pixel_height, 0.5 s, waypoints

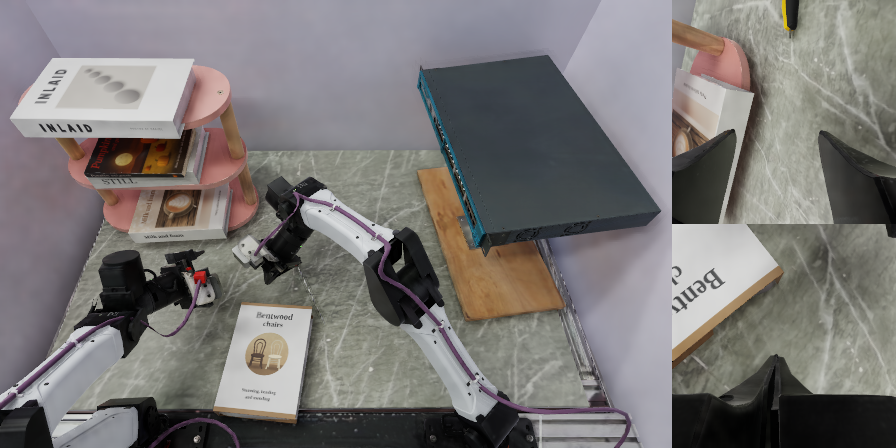R -155 783 393, -60 64 -48, -70 -12 71, 0. L -282 741 399, 60 43 67, 30 65 -70, 63. Camera 844, -1 82 57, 100 1 0

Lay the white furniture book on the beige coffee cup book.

R265286053488501493501 L229297098466494488486
